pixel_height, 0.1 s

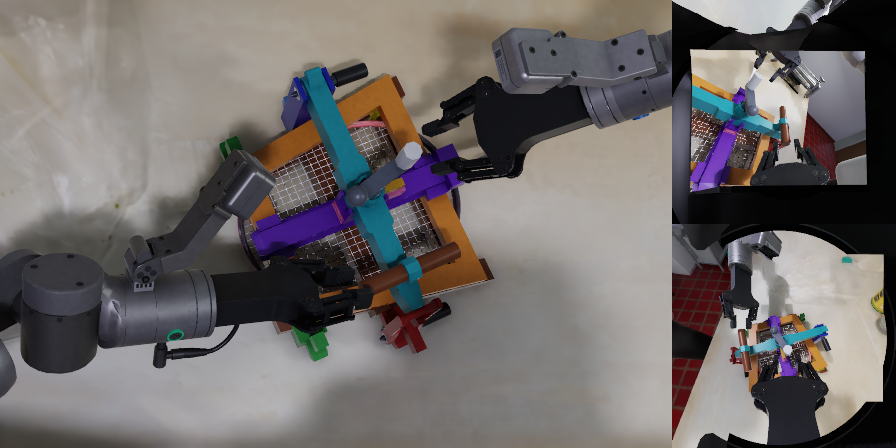R 220 653 237, -70 71 -13, -19 -1 98, 31. L 144 698 112, 95 27 15, 31 -70 -65, 30. Camera 848, 18 96 23, 98 -18 0

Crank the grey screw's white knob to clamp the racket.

R460138216500500500501 L335288165500500500501
